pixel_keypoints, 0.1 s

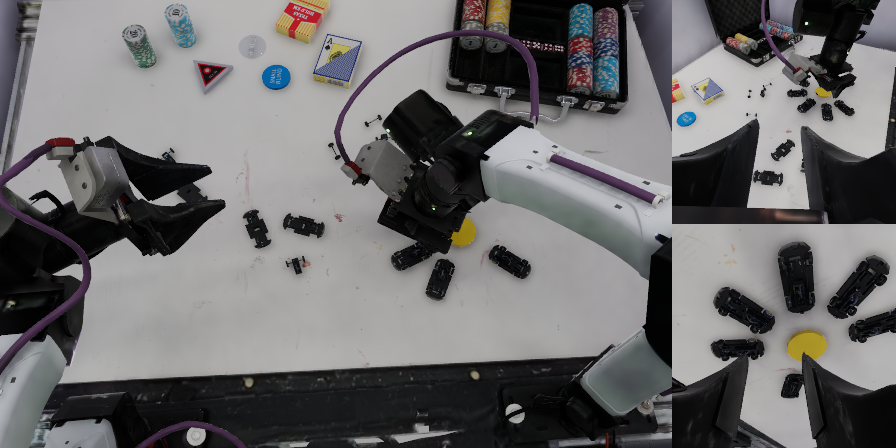R 141 7 795, -16 28 95, 42 -85 32, 53. L -146 -41 613, 88 -45 17, 48 81 -32, 38. Camera 803, 0 -37 -93

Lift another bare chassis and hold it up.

R563453504535531503553466503 L272529517382487520363431519
